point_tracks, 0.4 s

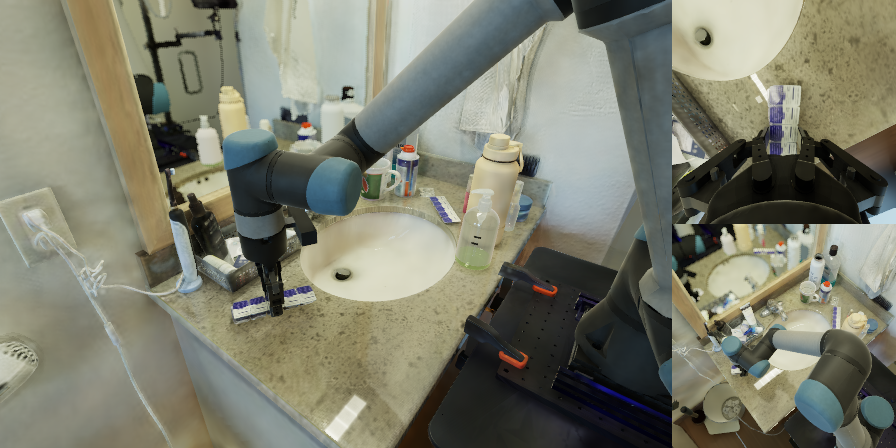R -115 134 662, 2 85 53, 34 49 -80, 43. Camera 499, 0 -86 -51
0: (264.4, 244.0, 0.598)
1: (269.4, 287.2, 0.687)
2: (276.5, 310.1, 0.636)

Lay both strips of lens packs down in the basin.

0: (298.3, 224.6, 0.642)
1: (311.2, 262.8, 0.736)
2: (305.7, 281.4, 0.698)
